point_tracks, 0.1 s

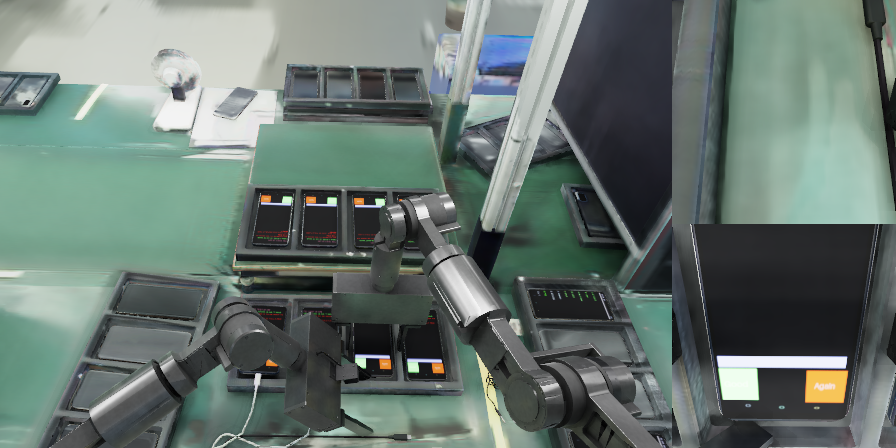R 71 221 1026, -4 71 70, 100 3 2, 90. L 46 309 950, 62 56 55, -1 70 -71, 94. Camera 914, 3 -71 -71
0: (379.8, 303.2, 0.941)
1: (344.4, 341.1, 1.025)
2: (402.8, 342.8, 1.027)
10: (318.9, 373.4, 0.884)
11: (363.4, 433.8, 0.910)
12: (361.7, 372.6, 0.990)

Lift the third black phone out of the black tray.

0: (379.1, 304.5, 0.943)
1: (344.0, 342.4, 1.026)
2: (402.2, 343.9, 1.028)
10: (319.2, 370.4, 0.877)
11: (364.2, 430.7, 0.904)
12: (362.4, 368.8, 0.984)
